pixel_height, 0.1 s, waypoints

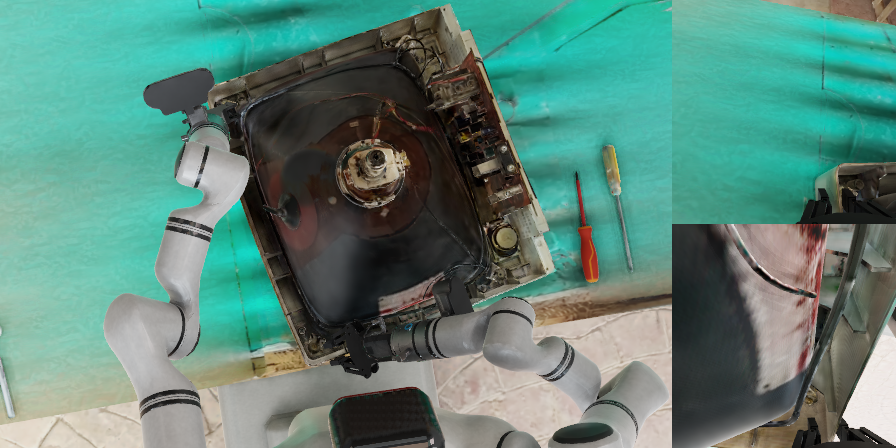R 103 1331 -98, -66 74 -14, 36 14 -92, 22. L -97 1350 293, -4 90 43, 94 -11 31, 19. Camera 1449, 8 99 8, 100 -8 0

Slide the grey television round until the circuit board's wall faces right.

R335334121508506501494 L236104102503503493498
